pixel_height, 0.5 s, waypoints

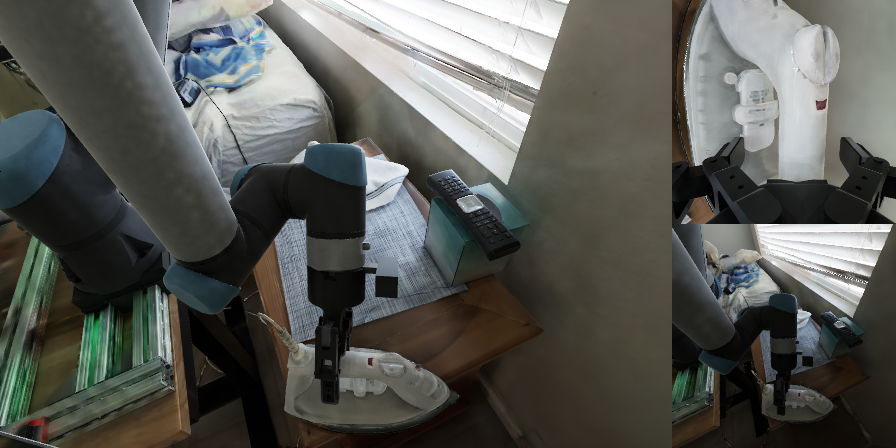R -59 466 147, -10 76 -64, -9 -65 -76, 84. Camera 559, -10 74 67, 99 13 0

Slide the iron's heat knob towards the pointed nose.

R348379090500500500501
